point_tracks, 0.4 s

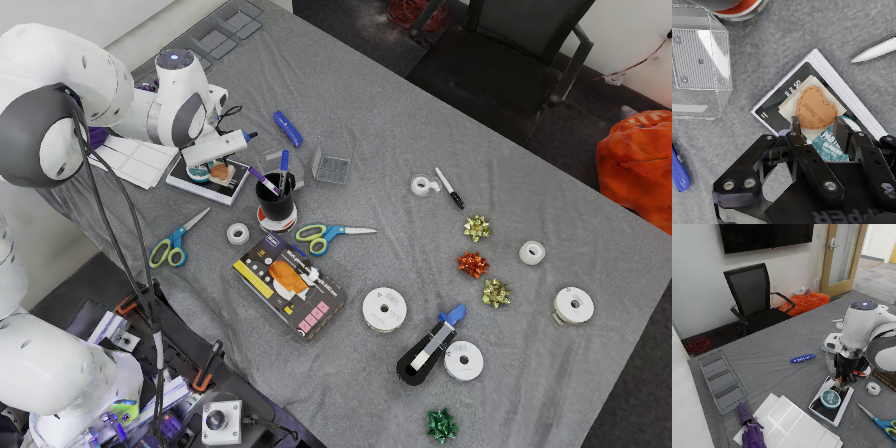R -299 -148 1160, 0 46 89, -92 35 -18, 41. Camera 1052, 0 -45 -89
0: (204.7, 134.7, 1.054)
1: (228.4, 160.9, 1.166)
2: (205.0, 168.9, 1.155)

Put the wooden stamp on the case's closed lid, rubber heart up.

0: (207.5, 140.6, 1.073)
1: (222.9, 168.4, 1.182)
2: (215.1, 171.1, 1.178)
